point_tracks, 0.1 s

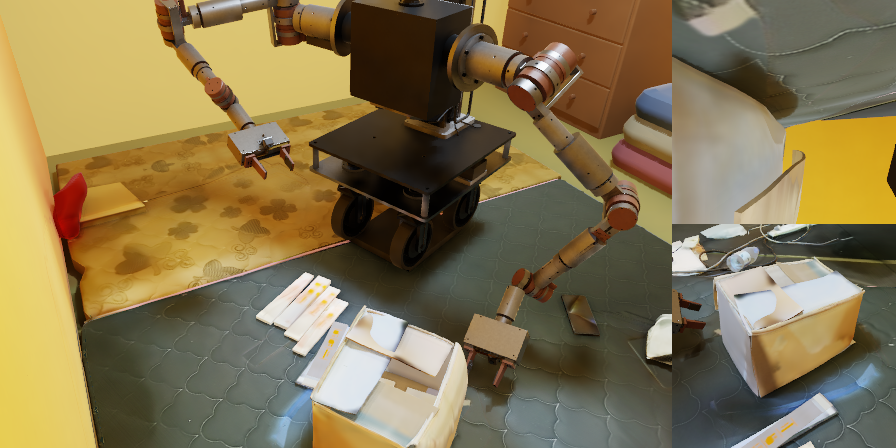R -155 -145 1492, 53 71 -47, -83 32 -46, 72. L 372 386 1455, -44 85 -29, 79 22 -57, 72. Camera 1210, 0 -83 -56
0: (255.6, 139.3, 1.548)
1: (292.1, 163.7, 1.513)
2: (261.3, 173.3, 1.471)
10: (498.8, 333.0, 1.490)
11: (498.9, 382.2, 1.428)
12: (465.2, 368.9, 1.481)

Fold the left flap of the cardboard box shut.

0: (255.5, 139.3, 1.548)
1: (292.1, 163.7, 1.513)
2: (261.2, 173.3, 1.471)
10: (497.4, 337.9, 1.483)
11: (497.6, 387.4, 1.421)
12: (463.7, 374.1, 1.474)
